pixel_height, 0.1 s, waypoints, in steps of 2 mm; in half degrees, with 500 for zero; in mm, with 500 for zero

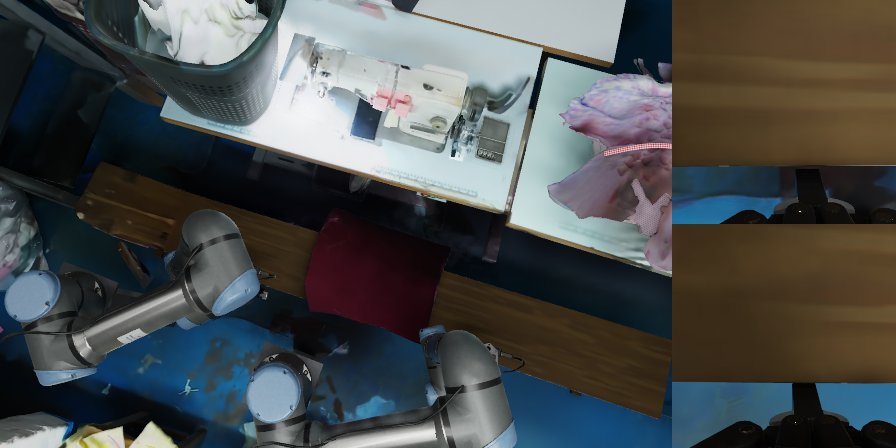R 453 1739 -98, 19 96 18, 95 -14 -28, 0. L -258 1742 138, 18 97 17, 95 -13 -28, 0. Camera 2155, 0 98 20, 100 0 0

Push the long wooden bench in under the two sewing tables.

R477359208501499499500 L259286208501499499499
